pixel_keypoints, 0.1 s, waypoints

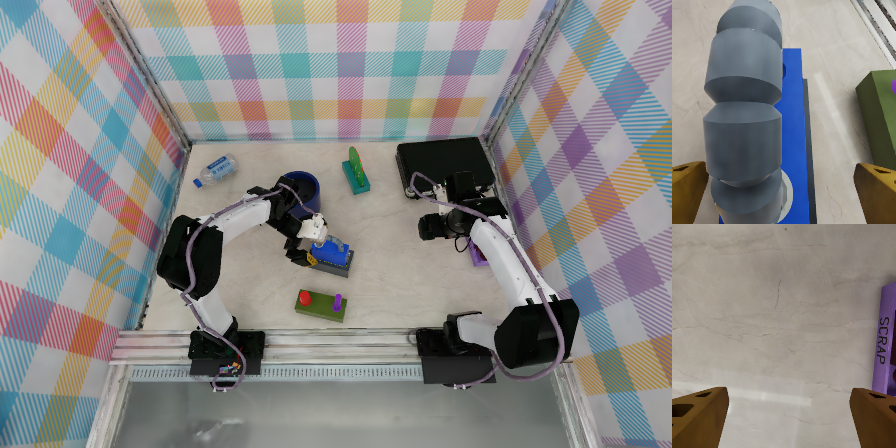R 279 14 909, -3 15 99, 99 -13 5, 69. L -48 67 953, 68 54 50, -30 82 -48, 85. Camera 967, -1 -50 -87

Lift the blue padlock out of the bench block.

R619498500585511500619505500 L454501511478560511491510513
